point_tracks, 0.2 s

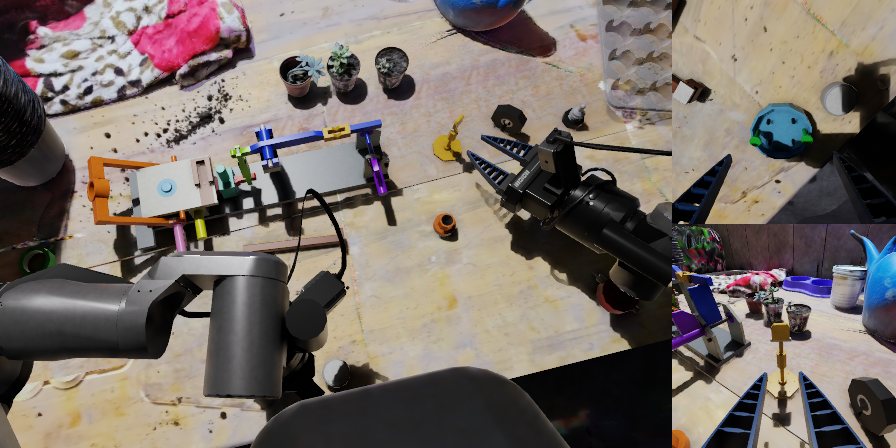R 222 -114 854, -72 -53 45, 67 -71 23, 31. L -80 179 747, 0 31 95, 74 63 -21, 98. Camera 841, 0 -31 -95
0: (551.0, 189.1, 0.800)
1: (470.9, 160.8, 0.848)
2: (491.3, 138.2, 0.859)
10: (265.2, 349.6, 0.633)
11: (308.5, 389.0, 0.734)
12: (244.9, 328.6, 0.759)

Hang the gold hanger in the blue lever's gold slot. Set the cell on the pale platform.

0: (540.6, 182.6, 0.807)
1: (461.2, 155.7, 0.854)
2: (481.7, 132.7, 0.866)
10: (265.8, 351.6, 0.652)
11: (307.8, 389.6, 0.753)
12: (245.7, 330.5, 0.778)
